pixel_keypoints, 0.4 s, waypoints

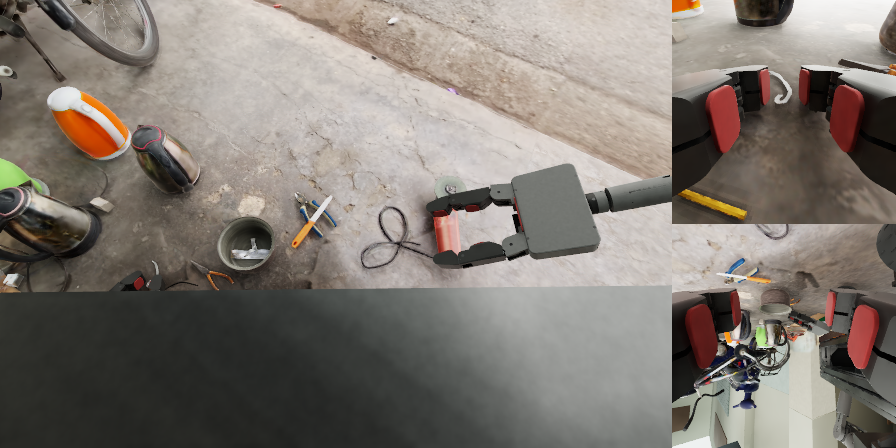R 241 24 755, -85 22 48, 0 91 -42, 106. L -549 163 939, 17 -66 73, 98 21 -4, 48. Base. Camera 949, 0 -41 -91

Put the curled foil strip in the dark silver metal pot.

R656498499598480500605553500 L289637502319585504313583502 B500500500
